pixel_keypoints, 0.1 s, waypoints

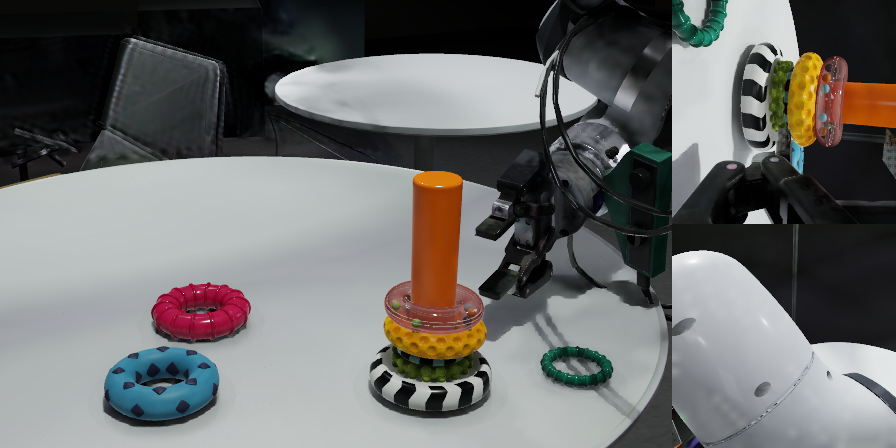R 141 35 936, -61 47 -65, -12 -86 -50, 57. Camera 456, 0 -93 -36

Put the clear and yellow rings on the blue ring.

R707484490647624488642523491
